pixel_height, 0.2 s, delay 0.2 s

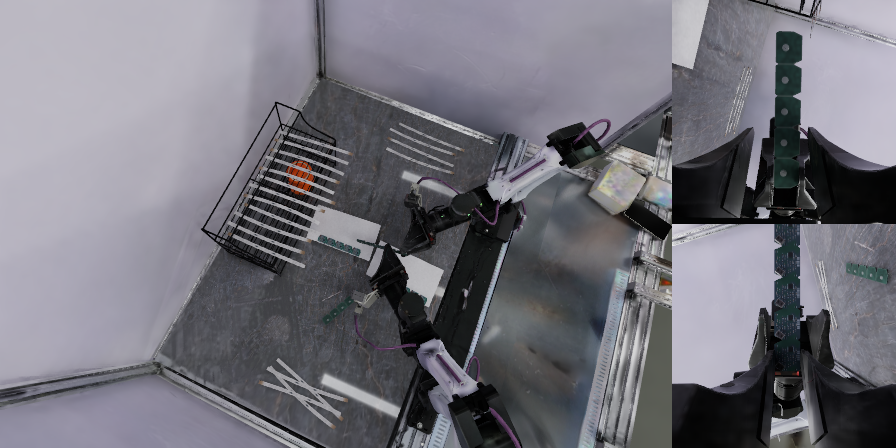R 189 952 238, -92 19 -33, 24 97 -9, 23. L 148 968 228, -42 22 88, -26 -96 12, 50. Camera 1142, 1 95 31, 100 -1 0

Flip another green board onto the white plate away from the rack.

R404247187501502499477 L387256174500500501501
